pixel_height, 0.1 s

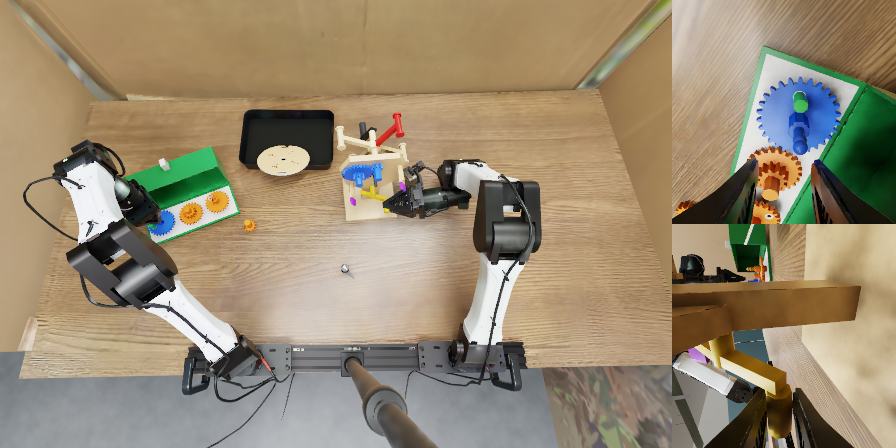R 124 829 337, -97 23 -8, 23 97 2, 15. L -468 803 304, 2 100 -2, -66 3 75, 33. Camera 893, -1 94 33, 100 1 0

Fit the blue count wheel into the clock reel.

R387206064500500500485 L149214092503499501501
